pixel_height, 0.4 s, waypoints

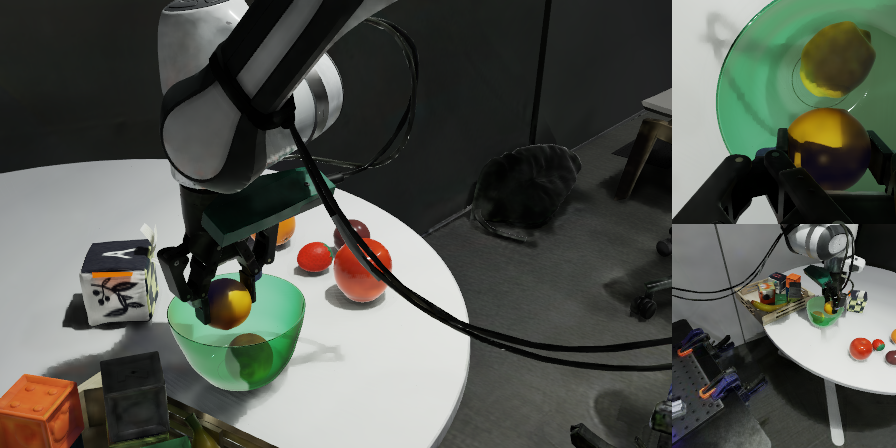R -124 503 801, 1 100 8, -76 5 -65, 58. Camera 576, 0 45 89, 100 0 0

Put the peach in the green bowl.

R226320053499500500459
